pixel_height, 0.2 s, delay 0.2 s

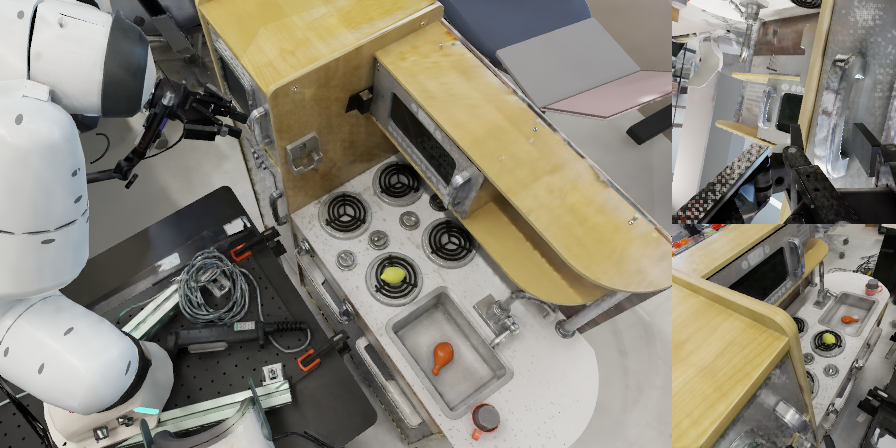R -190 824 621, 92 31 -23, 16 21 96, 41. Camera 1149, 0 90 44, 100 0 0

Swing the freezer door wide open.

R249128321501499500501
